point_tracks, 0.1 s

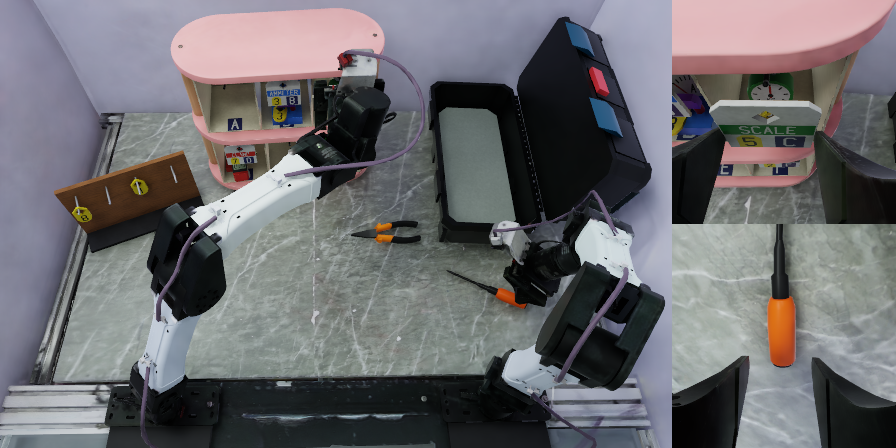R 369 129 981, -40 32 86, 46 -74 49, 44. L 13 -228 910, -10 -75 65, 99 -6 9, 64. Camera 961, 2 -52 -85
0: (568.0, 274.2, 0.878)
1: (515.5, 301.3, 0.965)
2: (524.1, 275.4, 0.997)
10: (350.9, 142.6, 0.831)
11: (365.1, 100.6, 0.913)
12: (320.5, 102.1, 0.906)

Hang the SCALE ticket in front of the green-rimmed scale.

0: (568.1, 273.6, 0.878)
1: (515.5, 300.2, 0.966)
2: (524.2, 274.5, 0.996)
10: (350.4, 140.3, 0.834)
11: (354.0, 98.9, 0.914)
12: (331.0, 99.7, 0.910)
